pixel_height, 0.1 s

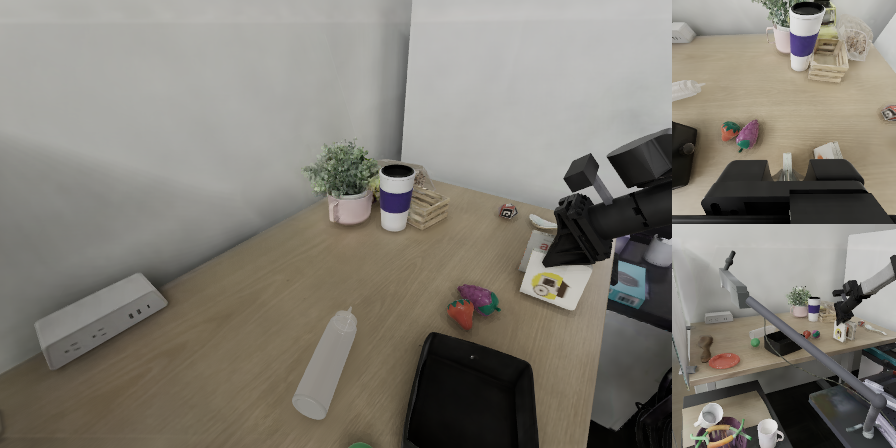R 375 356 418, -55 69 48, 66 0 75, 11. Camera 450, -2 53 85, 100 4 0

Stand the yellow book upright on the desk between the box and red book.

R547262090503497503489
